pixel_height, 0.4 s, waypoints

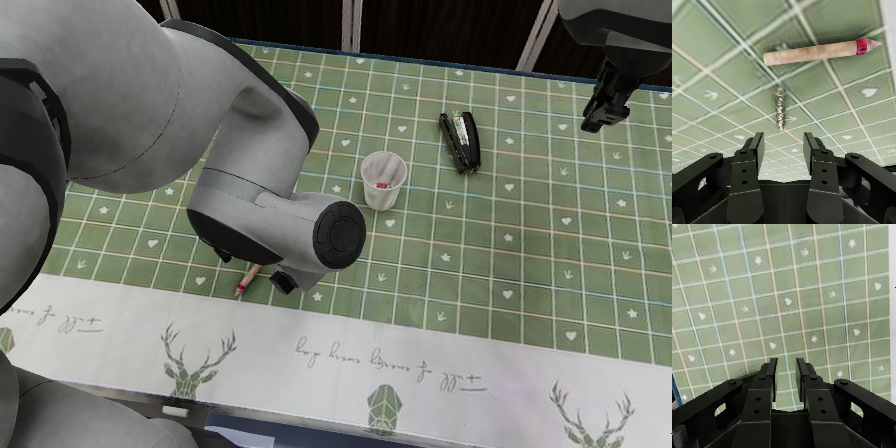R 331 564 455, 0 100 0, -31 0 -95, 17. L -153 744 394, -48 76 45, -68 1 -74, 36. Camera 812, 0 89 46, 100 0 0

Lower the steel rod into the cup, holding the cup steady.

R593114247501499502527 L245235020498498499500
